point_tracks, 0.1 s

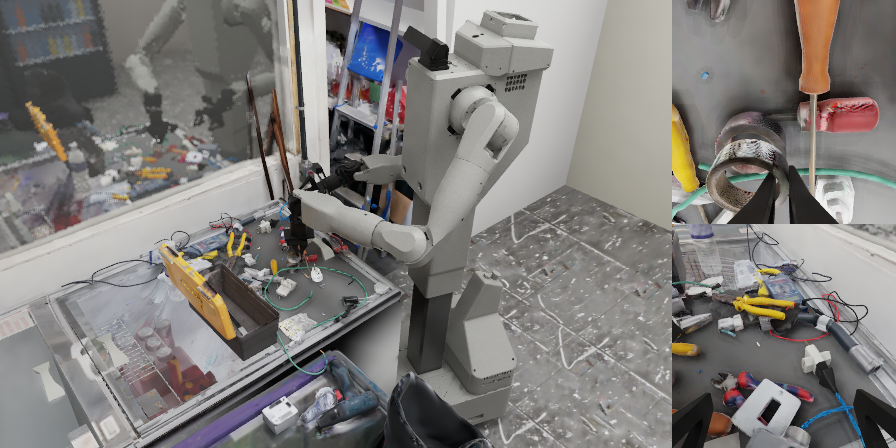R -118 -99 2197, -88 46 -8, -35 -53 77, 89. L -128 105 2071, 0 83 56, 99 -9 14, 9. Camera 1307, 0 -83 -56
0: (332.7, 182.5, 2.207)
1: (308.8, 204.8, 2.155)
2: (299.8, 190.1, 2.239)
10: (298.4, 225.5, 2.004)
11: (303.6, 253.5, 2.073)
12: (295.5, 254.3, 2.069)

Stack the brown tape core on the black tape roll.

0: (332.9, 182.8, 2.209)
1: (309.0, 205.1, 2.157)
2: (299.9, 190.5, 2.242)
10: (297.7, 228.3, 2.007)
11: (301.8, 256.2, 2.076)
12: (295.8, 256.8, 2.073)
